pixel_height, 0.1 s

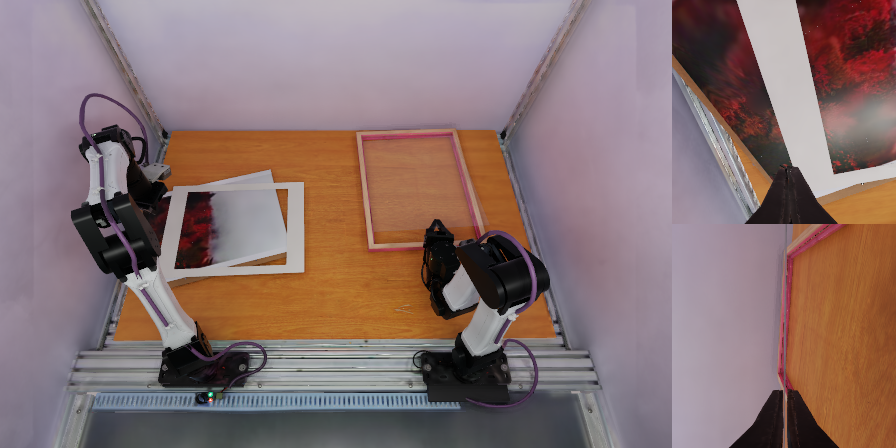R 273 872 510, 16 20 97, 7 98 -21, 1. L -465 839 534, 0 100 -1, 98 0 -22, 0. Camera 967, 1 86 51, 100 -1 0

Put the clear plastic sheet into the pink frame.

R436224089500499506499 L154209129500500500500
